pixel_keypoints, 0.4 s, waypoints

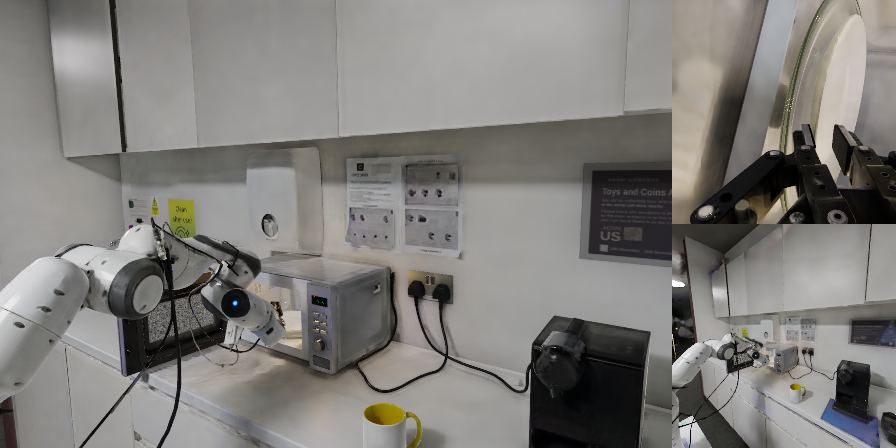R -168 319 1390, 21 39 90, 8 -92 38, 22. Camera 564, -2 -99 -13

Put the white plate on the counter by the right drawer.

R433644512446663512447647510
